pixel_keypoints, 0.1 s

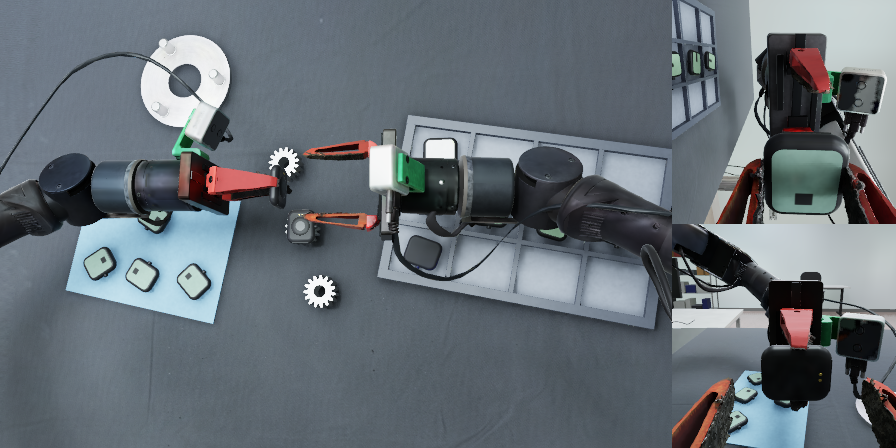R -17 -39 692, -100 -2 8, 3 -99 14, 58. L -69 -39 708, 98 0 -21, -21 -15 -97, 36. Camera 852, -21 -15 -97

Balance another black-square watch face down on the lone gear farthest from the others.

R577449515463502515466389516 L332448500429439509441451492
